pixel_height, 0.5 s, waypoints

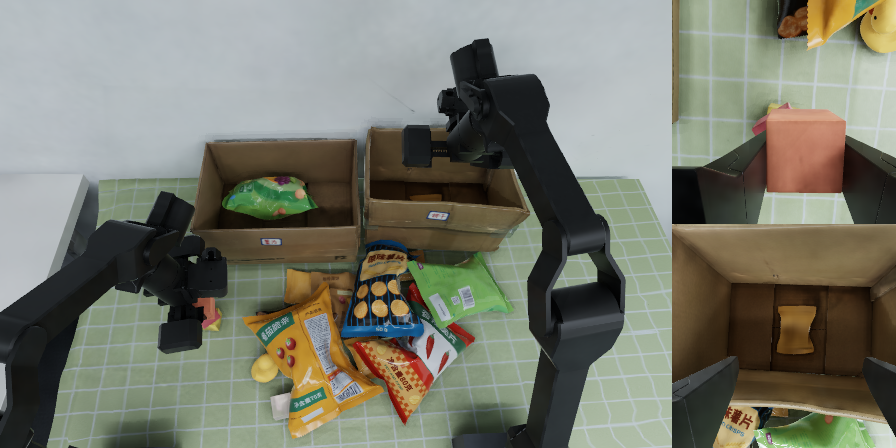R 193 632 484, -4 93 36, 100 4 0, 76. L -231 761 273, 18 98 2, 12 -1 -99, 30. Camera 878, 0 87 50, 100 0 0

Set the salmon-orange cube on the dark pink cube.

R450161246500500500501 L196300118500500500494
